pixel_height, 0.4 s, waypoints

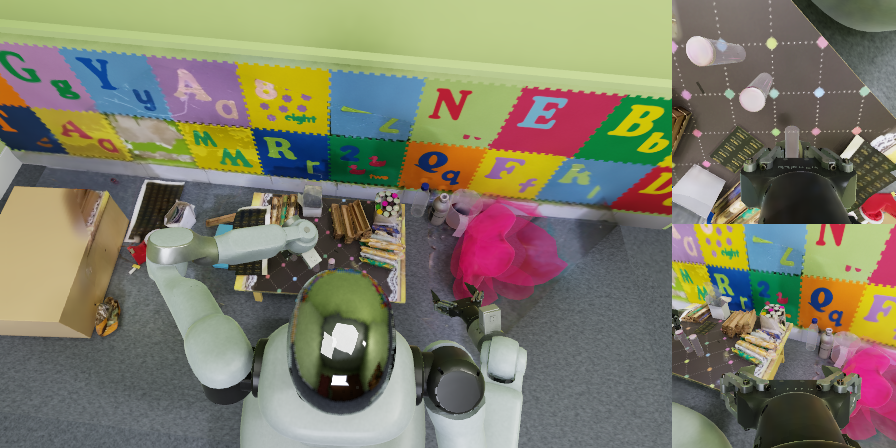R 349 1128 404, -19 58 79, 97 -1 24, 102. L -137 1315 589, -19 95 24, -78 0 -63, 21. Camera 1342, 1 88 48, 100 -2 0

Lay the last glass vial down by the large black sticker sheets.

L292255024500501500486
